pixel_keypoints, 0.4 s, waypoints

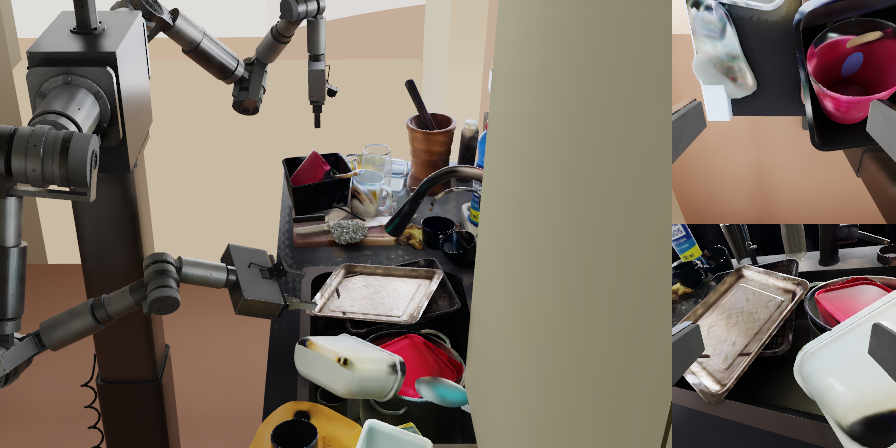R -62 129 1764, 85 18 49, 28 64 -72, 80. L -49 -281 2363, 0 87 48, 2 48 -87, 80. Camera 1131, 0 -87 -49

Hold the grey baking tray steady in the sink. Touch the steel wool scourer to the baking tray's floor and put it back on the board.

R424517508458500518484543525
